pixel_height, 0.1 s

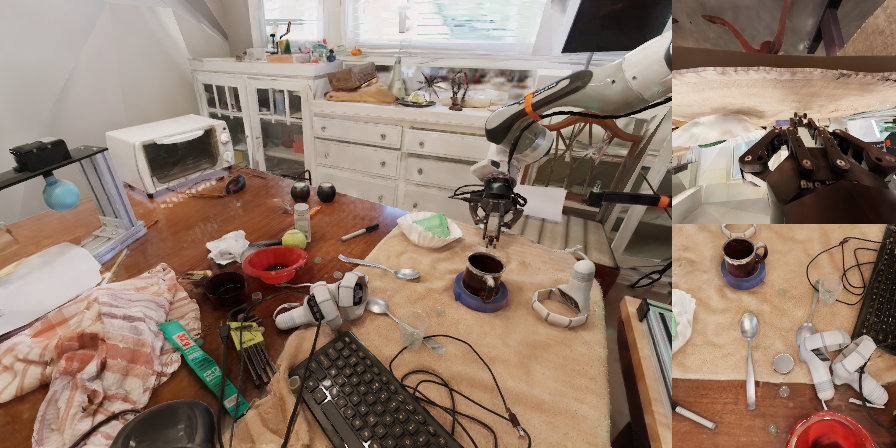R 405 474 718, -33 52 -79, 90 -8 -43, 24. Camera 512, -1 52 86, 100 1 0

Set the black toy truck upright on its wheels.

R490235035501503508476
